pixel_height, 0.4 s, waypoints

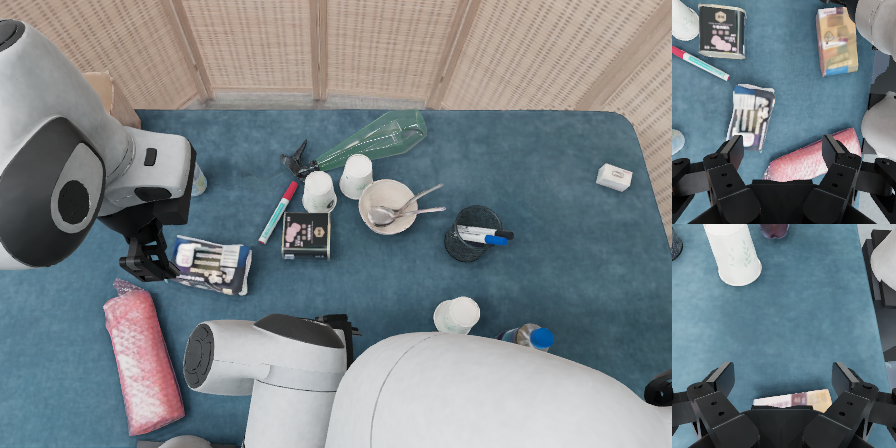R 46 769 52, 59 81 3, 5 1 -100, 85. L -211 561 189, 11 99 -12, 4 -12 -99, 70. Camera 848, 1 93 37, 100 -1 0

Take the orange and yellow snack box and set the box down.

R345366078500491499500 L174244287500500500501
